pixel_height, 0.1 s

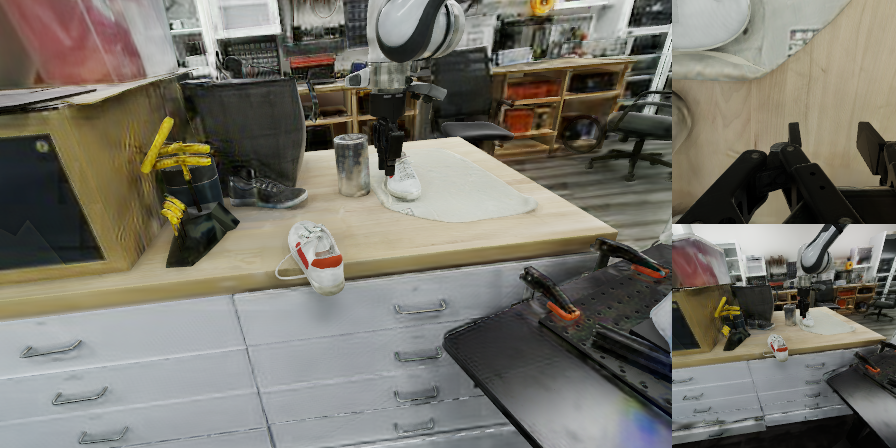R 95 261 745, -2 100 -3, 18 -3 -98, 45. Camera 388, -3 47 88, 100 7 0

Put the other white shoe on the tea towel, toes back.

R380179135503498497501
